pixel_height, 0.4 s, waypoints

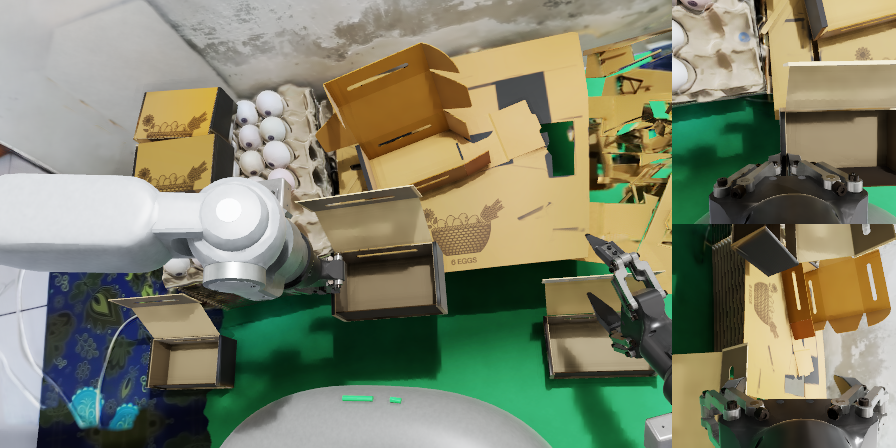R 77 739 198, -39 47 79, 0 -86 51, 97. L -254 761 200, 0 100 3, 100 0 1, 6. Camera 1006, -30 89 35, 95 32 0

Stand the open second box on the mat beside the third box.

R590267267 L264339190498501500497
